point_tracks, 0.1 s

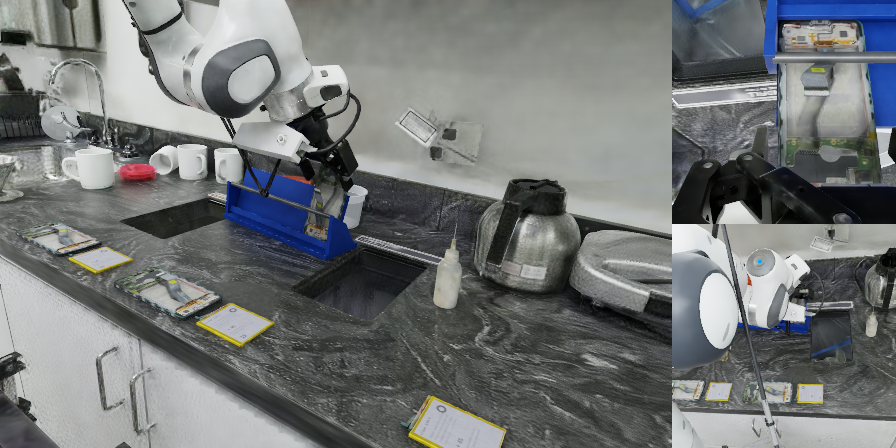R -12 -75 783, 29 66 69, -77 -27 58, 88. Camera 324, 7 -94 -34
0: (307.4, 130.1, 0.700)
1: (352.4, 189.8, 0.752)
2: (308.0, 177.1, 0.815)

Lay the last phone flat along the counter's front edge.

0: (308.0, 130.8, 0.702)
1: (353.1, 190.3, 0.753)
2: (308.5, 177.7, 0.816)
